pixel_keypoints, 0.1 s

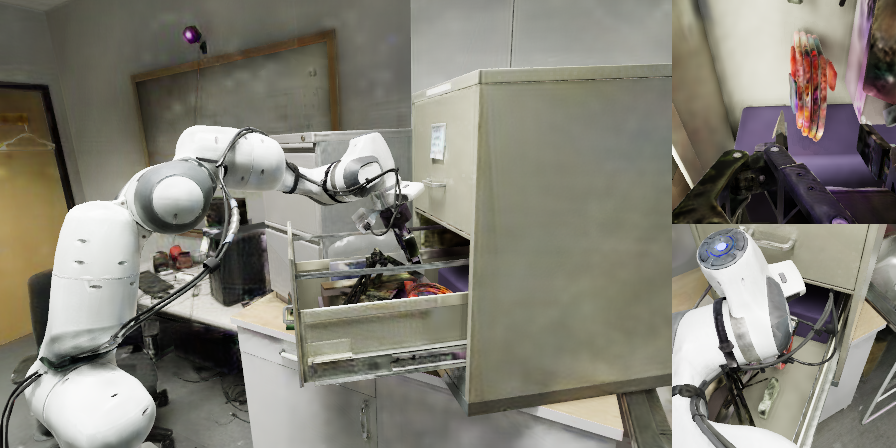R 201 98 933, 40 89 23, -7 -22 97, 56. Camera 659, -5 -97 -23

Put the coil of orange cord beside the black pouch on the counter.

R568521512590590509579573516
